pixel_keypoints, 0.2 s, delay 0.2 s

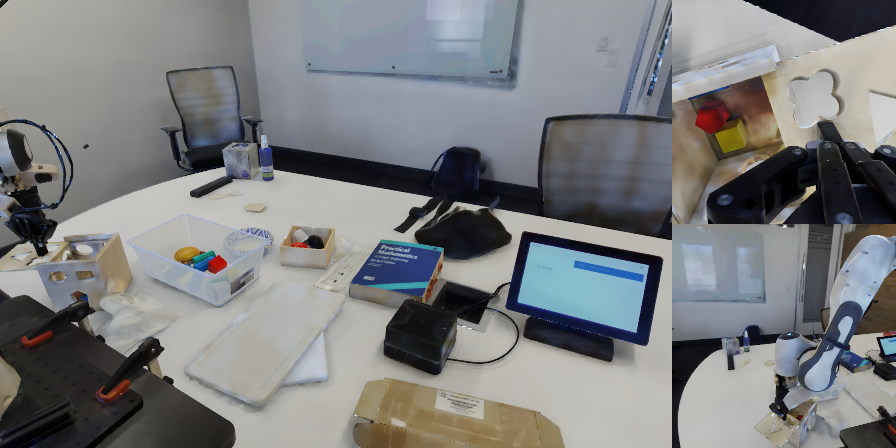R -715 64 1021, 3 89 46, -97 -8 21, 0. Camera 642, -3 -89 -45

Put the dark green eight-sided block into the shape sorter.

R190447483219518478198515487
